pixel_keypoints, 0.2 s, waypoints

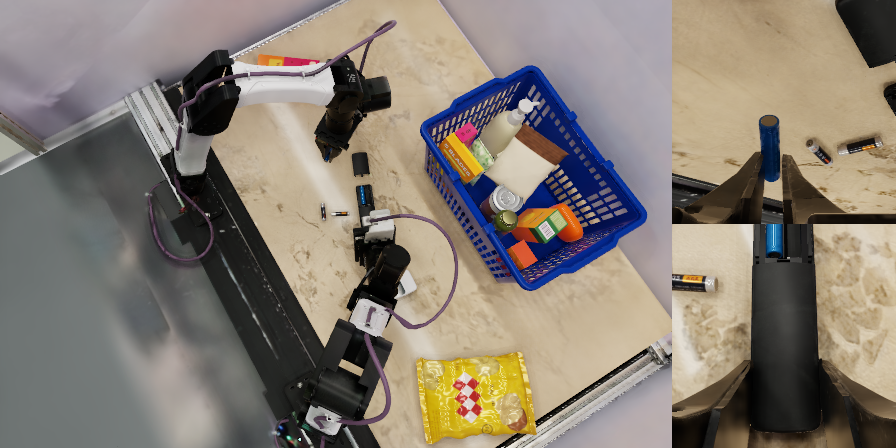R 80 22 1196, -10 -73 68, 99 -12 2, 38. L -15 -160 1177, -6 28 96, 88 46 -8, 9. Camera 1184, -1 -24 -97

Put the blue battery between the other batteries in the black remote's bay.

R542576500530515500539513500 L517385491519421492511420491
